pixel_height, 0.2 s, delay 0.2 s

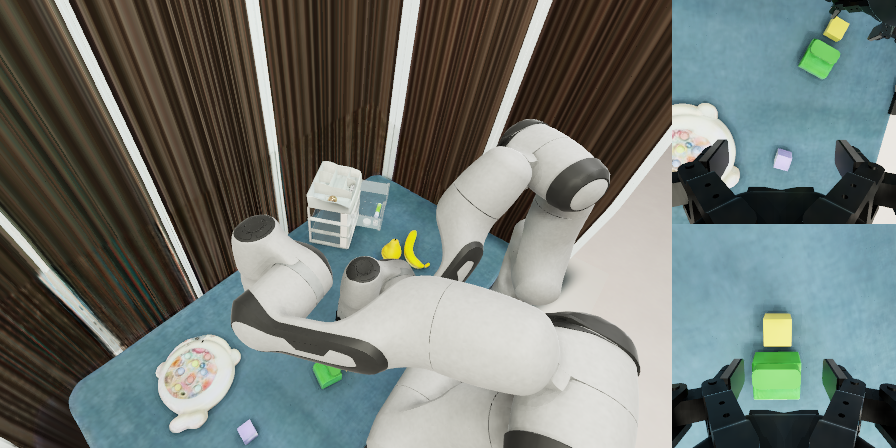R 40 928 435, -6 100 -5, 46 -2 -89, 62. L -130 745 394, 0 100 -1, 82 -1 -57, 85. Camera 1056, 0 72 70, 100 0 0

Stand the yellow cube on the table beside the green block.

R352344130502500500499 L278328311
